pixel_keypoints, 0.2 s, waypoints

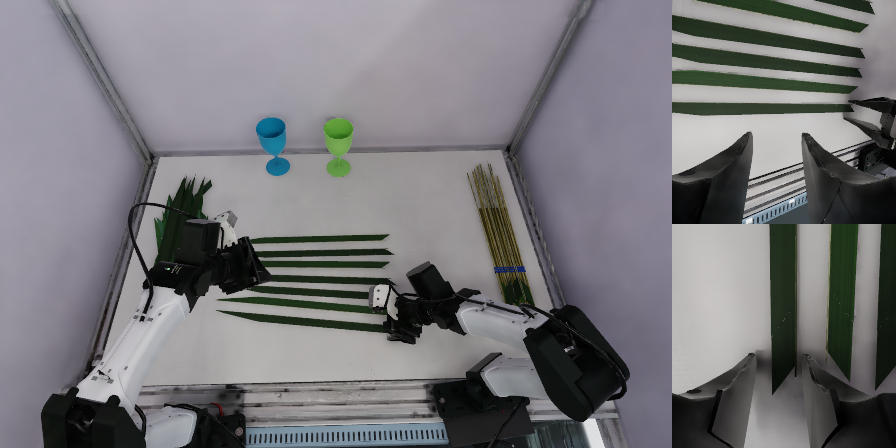R 132 250 989, -67 36 65, 10 -82 56, 35. L -167 117 887, 41 -2 91, 86 -33 -39, 36. Camera 985, -1 -55 -84

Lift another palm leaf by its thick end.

R595640504555673506556644503
